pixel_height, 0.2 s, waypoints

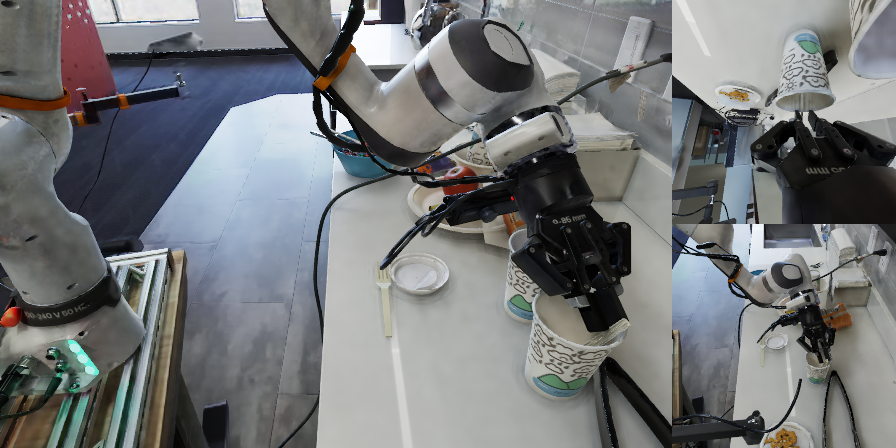R 257 315 295, 23 63 -74, 95 0 30, 22. Camera 446, -2 55 83, 100 4 0

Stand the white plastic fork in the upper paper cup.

R600296150500500500501
